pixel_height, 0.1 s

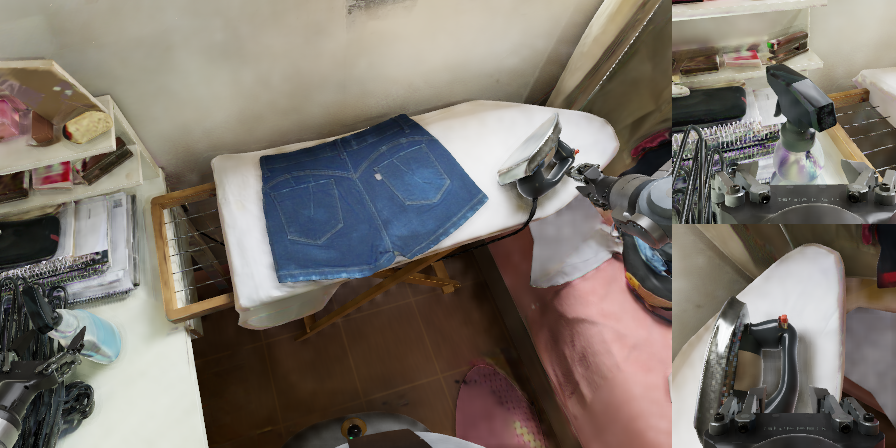R 495 810 487, -1 77 63, 67 47 -57, 42. L -484 790 171, 0 53 85, 100 1 0, 83. Camera 891, 0 90 43, 100 0 0

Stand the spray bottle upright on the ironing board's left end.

R573180081500500500499 L061327098500500500499
